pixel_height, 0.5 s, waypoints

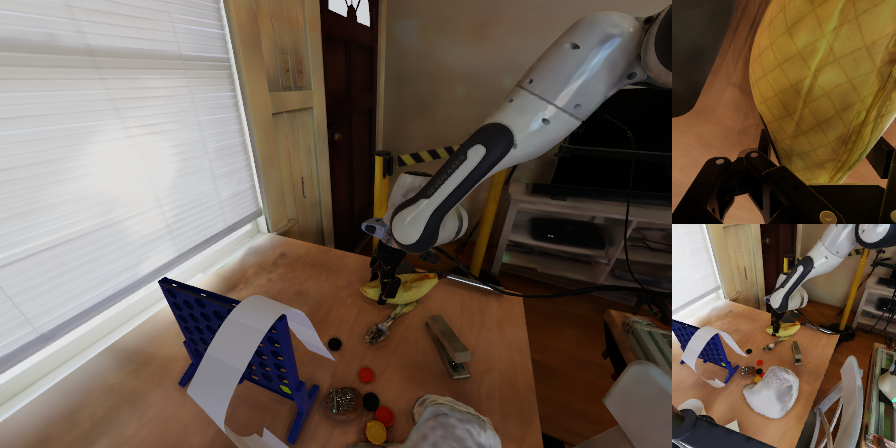R 85 515 554, -25 97 -4, 16 0 -99, 75. Camera 532, -3 47 88, 100 5 0

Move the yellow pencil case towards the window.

R377293018500500499451
